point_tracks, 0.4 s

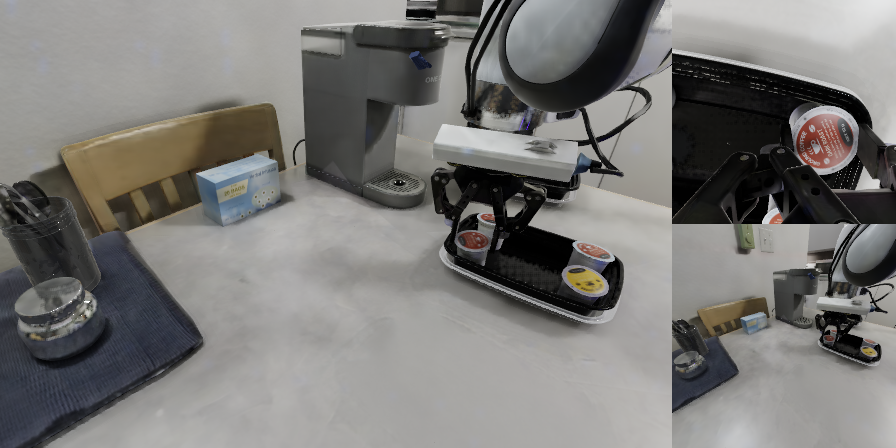R 193 22 534, 0 85 53, -90 -23 37, 49. Camera 357, 0 -85 -53
0: (492.0, 159.7, 0.470)
1: (499.4, 246.2, 0.521)
2: (448.3, 234.0, 0.546)

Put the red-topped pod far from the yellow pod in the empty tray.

0: (504.1, 117.2, 0.443)
1: (495.1, 209.7, 0.500)
2: (472.2, 205.1, 0.511)
